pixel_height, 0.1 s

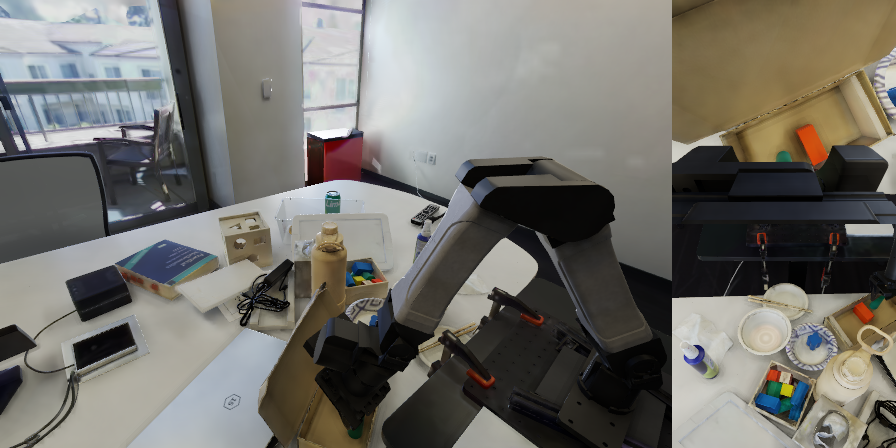R 54 583 358, -29 91 29, 68 -2 73, 44. Camera 637, 1 47 88, 100 -3 0

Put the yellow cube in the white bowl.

R354407077501499501499
